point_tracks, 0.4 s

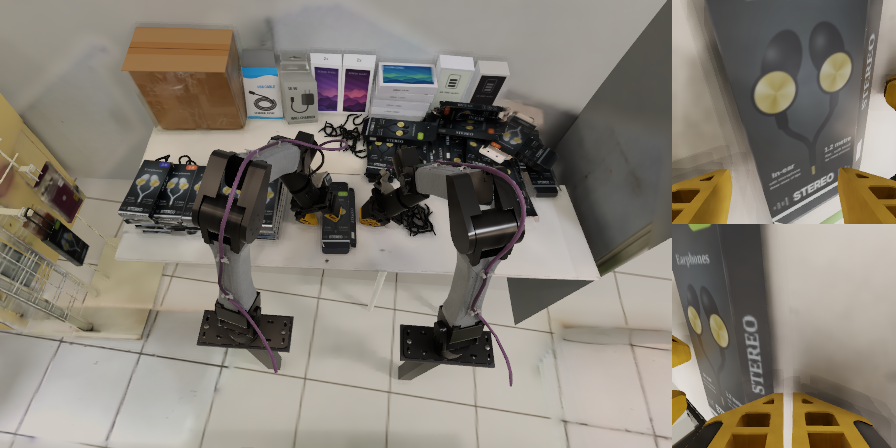R 73 -13 984, -67 38 64, 74 41 54, 0. L -29 -14 961, 42 59 69, 89 -15 -42, 51. Camera 894, 2 -47 -88
0: (399.4, 200.1, 0.908)
1: (361.1, 217.5, 0.979)
2: (366.4, 220.7, 0.989)
10: (301.8, 187.9, 0.879)
11: (336.9, 216.5, 0.946)
12: (312.6, 220.7, 0.976)

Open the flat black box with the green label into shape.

0: (398.0, 199.4, 0.914)
1: (360.3, 216.3, 0.987)
2: (365.6, 219.2, 0.998)
10: (303.2, 189.9, 0.888)
11: (338.4, 217.0, 0.956)
12: (314.9, 221.2, 0.987)
